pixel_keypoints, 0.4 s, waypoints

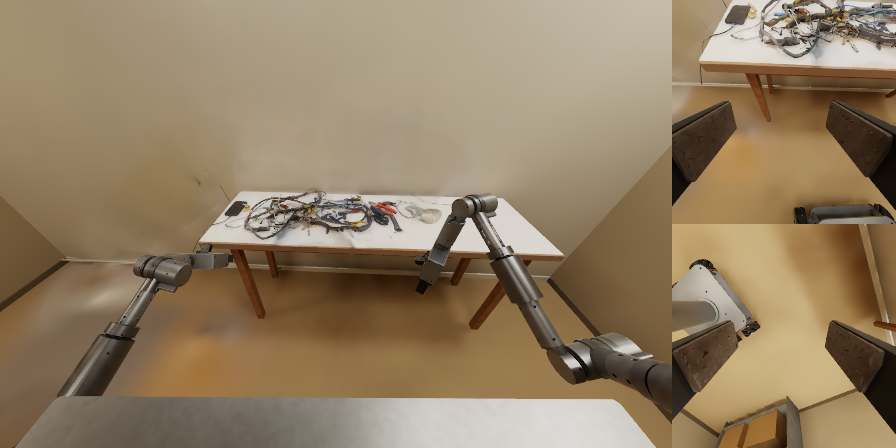R 295 190 727, -6 77 63, 56 -50 66, 78. L -424 125 790, 2 10 100, 100 0 -2, 78. Base. Camera 737, 0 -79 -61

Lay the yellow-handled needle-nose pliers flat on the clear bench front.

R600548500 L363555500 B520505500
